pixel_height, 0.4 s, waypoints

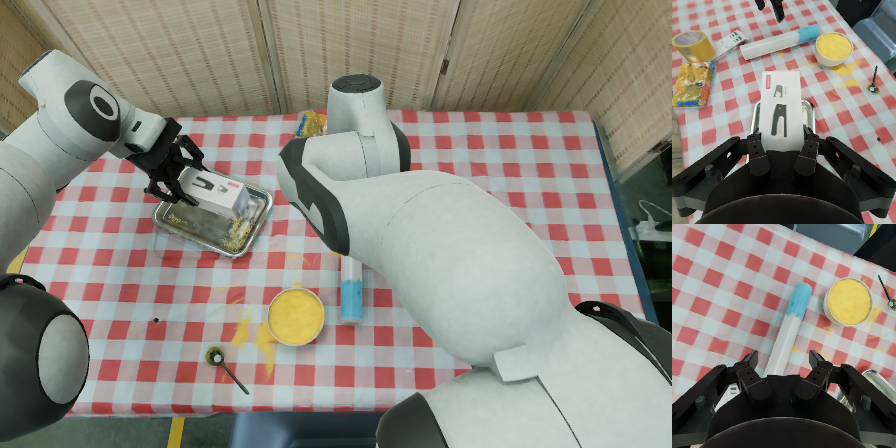R 18 765 307, 0 96 -28, -94 -10 -33, 80. L -301 740 391, 46 87 -17, -36 1 -93, 53. Camera 878, -2 92 38, 100 2 0

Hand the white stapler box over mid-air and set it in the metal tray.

R352234084483538486499 L192191080499507500460
